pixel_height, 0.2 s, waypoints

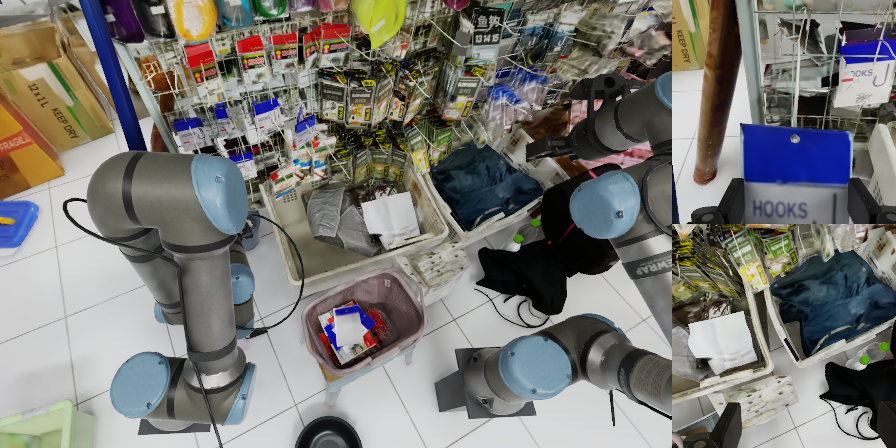R 449 573 505, -2 90 44, 100 -1 5, 88. L -307 898 526, -35 50 80, 92 0 40, 69. Camera 1367, 1 86 51, 100 -1 0

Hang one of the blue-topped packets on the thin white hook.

L222225468500500500486
